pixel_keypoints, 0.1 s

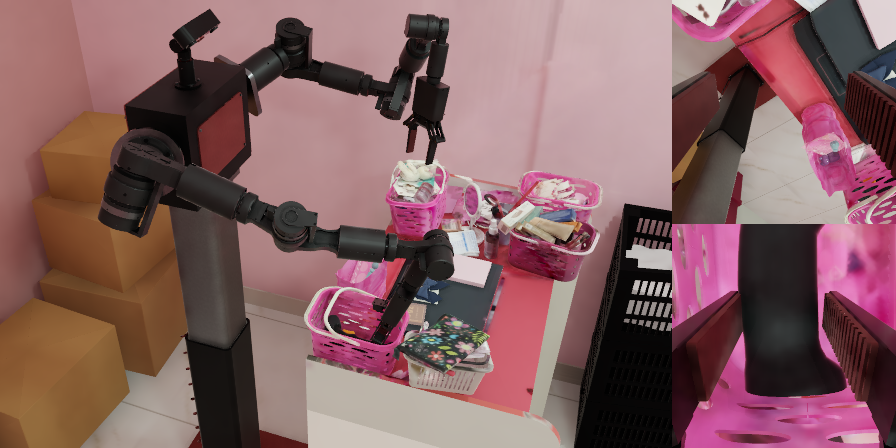R 94 297 1788, -34 73 60, 39 -47 79, 48. L 233 -188 2043, -11 86 49, 57 46 -68, 74. Camera 1321, 0 -83 -56

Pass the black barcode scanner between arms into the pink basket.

R557633500536686509540675492 L590340500595411499571389501
